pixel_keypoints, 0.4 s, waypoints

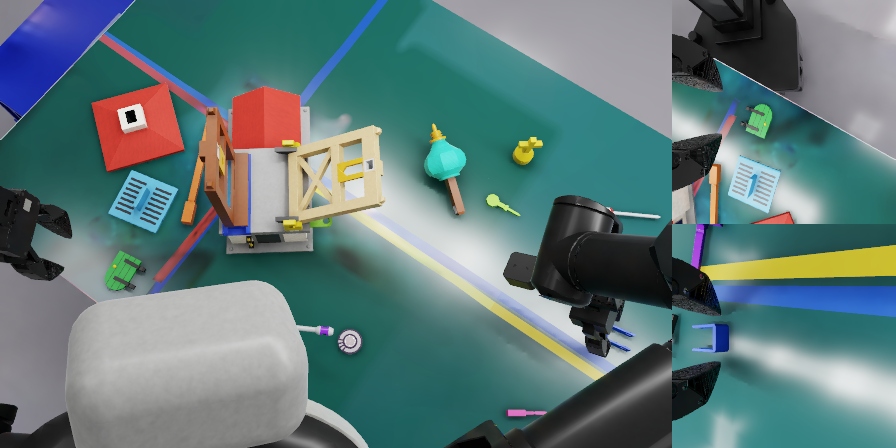R 460 182 1093, 46 45 76, 42 -87 26, 47. L -398 40 947, 12 30 95, 12 -95 29, 42. Camera 1114, 0 -29 -96

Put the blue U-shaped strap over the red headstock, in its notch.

R762623499771670506774653494 L180504500233508501223574499
